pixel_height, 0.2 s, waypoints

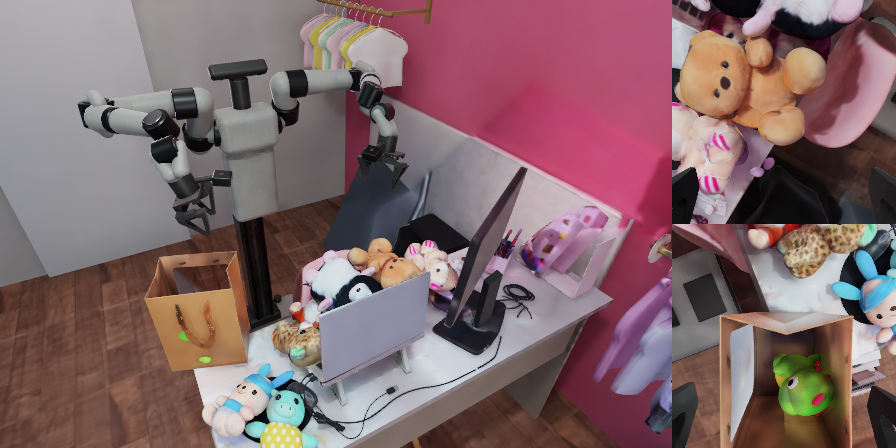R -314 555 825, 34 94 4, 12 0 -99, 89. L 125 558 1037, -14 96 -22, -86 -1 52, 89. Base. Camera 1013, 0 56 83, 100 0 0

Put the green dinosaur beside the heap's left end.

R208221458500500500500 L379181455500500500501 B509495500
